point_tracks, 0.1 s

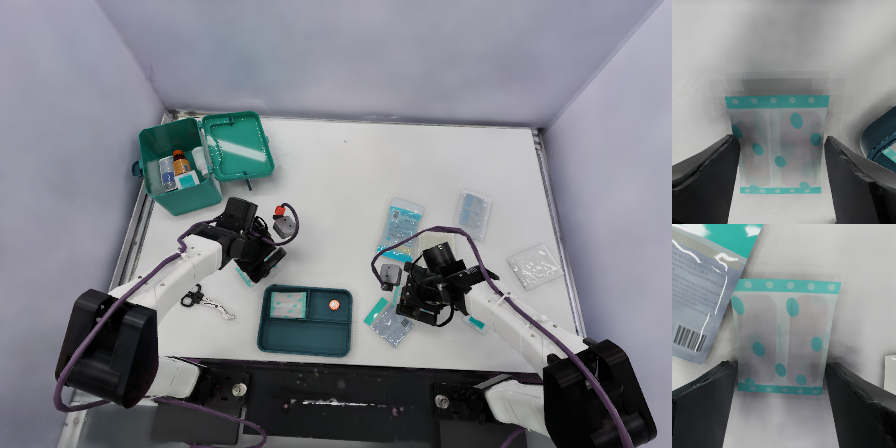R 201 188 842, -36 30 89, 26 -88 40, 62. L -192 97 862, 27 17 95, 65 69 -32, 61. Camera 866, 0 -39 -92
0: (449.8, 295.3, 0.736)
1: (415.3, 317.3, 0.826)
2: (420.7, 284.8, 0.859)
10: (232.6, 258.8, 0.748)
11: (268.8, 274.5, 0.849)
12: (250.1, 250.9, 0.875)

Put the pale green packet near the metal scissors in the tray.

0: (450.2, 295.7, 0.738)
1: (416.1, 316.6, 0.829)
2: (421.0, 285.9, 0.859)
10: (225.0, 250.2, 0.660)
11: (264.9, 268.6, 0.761)
12: (249.9, 243.9, 0.784)
